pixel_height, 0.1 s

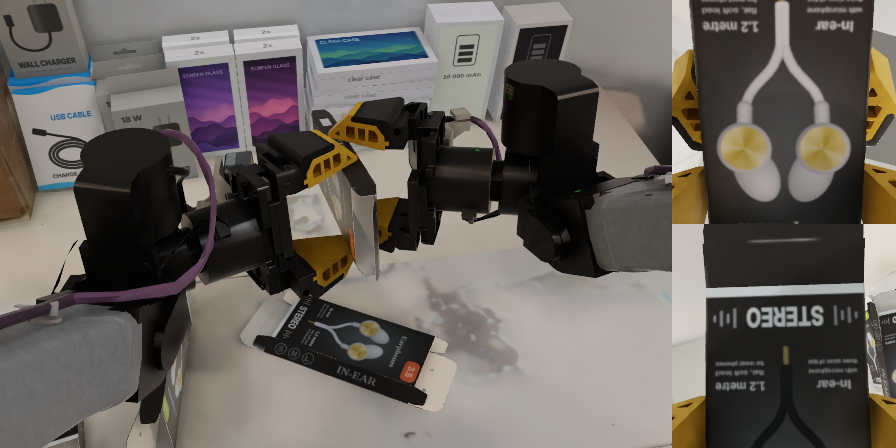R 8 394 456, -96 14 25, 7 96 -27, 71. L 6 378 402, 86 8 50, -7 -96 27, 71. Camera 620, 0 71 70, 100 0 0

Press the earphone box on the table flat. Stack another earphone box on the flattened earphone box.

R345172226500500500499 L344201241500500500498
